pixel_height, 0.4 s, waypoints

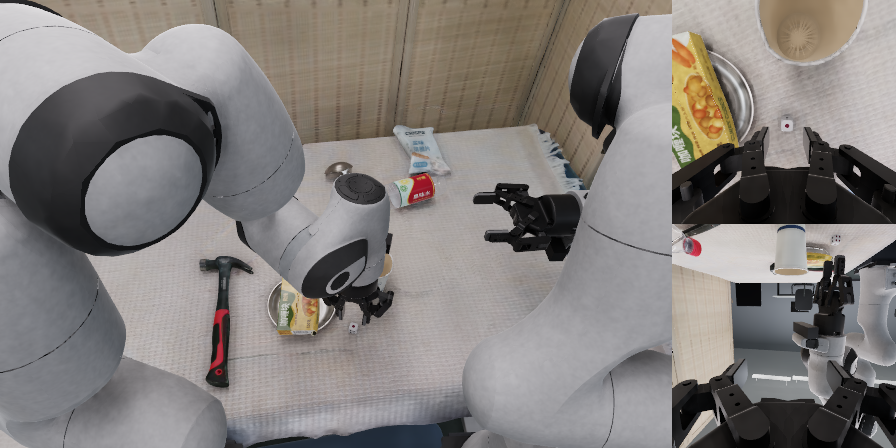R 267 626 565, -100 0 -3, 3 0 -100, 80. L 38 772 453, 1 100 0, 97 -1 -26, 36. Camera 835, 1 75 66, 100 -1 0

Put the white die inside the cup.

R484217208500500500501 L354323032500502501499
